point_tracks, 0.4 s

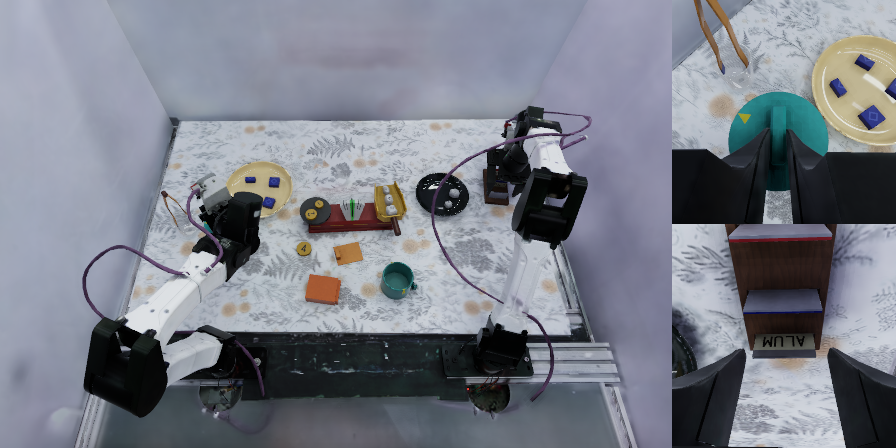R 469 -98 1110, 5 32 95, 99 12 -9, 67. L -276 -15 933, -56 -43 70, 78 -54 30, 12. Camera 968, -2 -50 -87
0: (517.8, 170.3, 0.997)
1: (485.7, 187.7, 1.114)
2: (517.1, 191.1, 1.106)
10: (239.7, 240.7, 0.849)
11: (225.8, 213.9, 0.938)
12: (214.1, 221.2, 0.928)

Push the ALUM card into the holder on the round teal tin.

0: (518.3, 170.0, 0.996)
1: (495.3, 188.3, 1.111)
2: (507.8, 189.8, 1.108)
10: (239.7, 240.7, 0.848)
11: (223.7, 215.3, 0.936)
12: (216.4, 219.8, 0.930)
